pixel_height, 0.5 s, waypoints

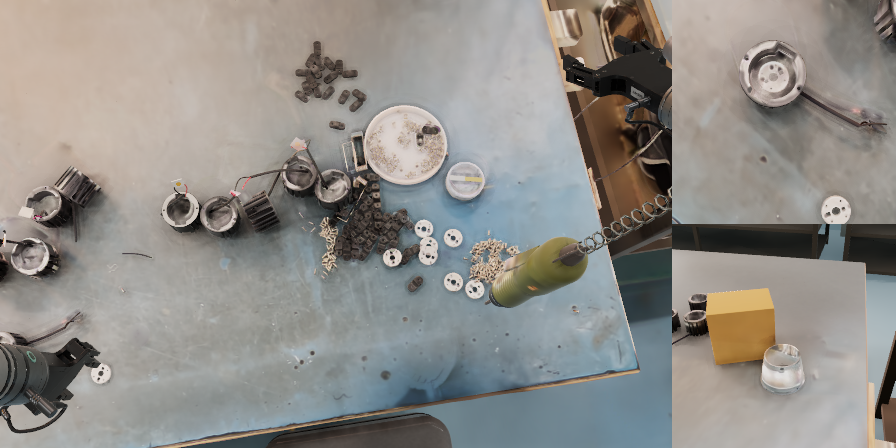R 313 665 381, -30 61 73, 93 0 38, 64. L -312 766 12, 0 100 1, 61 0 79, 43. Camera 845, 0 97 25, 100 0 0

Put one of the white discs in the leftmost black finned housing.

L096374013500500500499
